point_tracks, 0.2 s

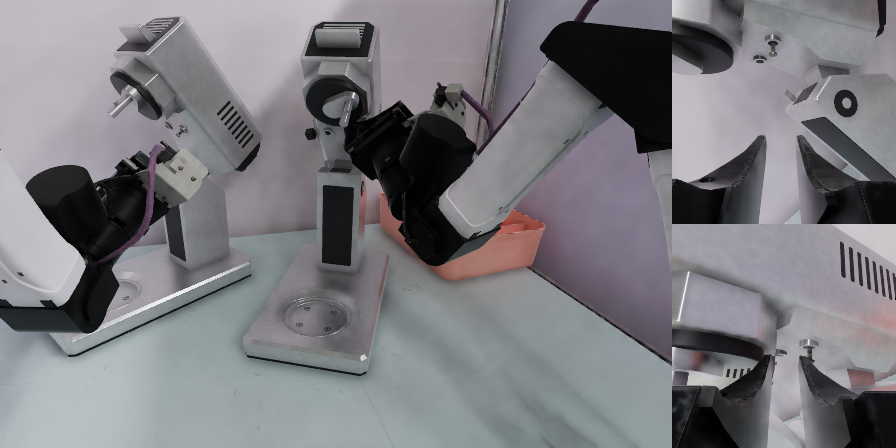R 33 -141 648, -17 -71 69, 64 45 62, 19. L -270 -72 616, 16 -66 73, 63 64 44, 20. Camera 399, 2 -92 -38
0: (376.2, 181.9, 0.565)
1: (349.9, 124.1, 0.635)
2: (365.6, 139.3, 0.660)
10: (104.3, 230.2, 0.529)
11: (161.6, 183.9, 0.625)
12: (139.0, 165.0, 0.608)

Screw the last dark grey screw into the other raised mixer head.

0: (370.0, 175.8, 0.568)
1: (348.0, 131.8, 0.657)
2: (368.4, 144.6, 0.673)
10: (104.4, 230.3, 0.529)
11: (161.7, 184.1, 0.625)
12: (139.0, 165.0, 0.608)
